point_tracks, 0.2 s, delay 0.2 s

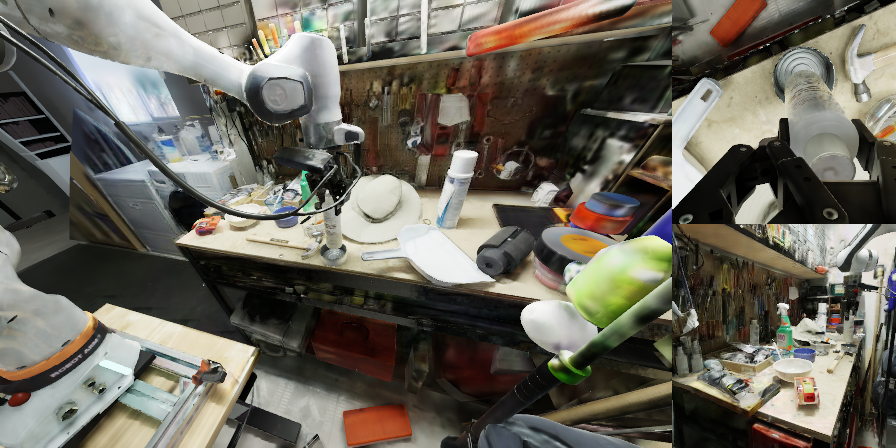R -14 -42 539, 8 82 57, -77 -32 56, 50. Camera 449, -8 -82 -57
0: (326.1, 165.5, 0.470)
1: (340.7, 212.4, 0.519)
2: (321.4, 205.4, 0.558)

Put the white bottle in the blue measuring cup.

0: (326.0, 163.1, 0.467)
1: (334.7, 208.8, 0.525)
2: (326.7, 205.9, 0.542)
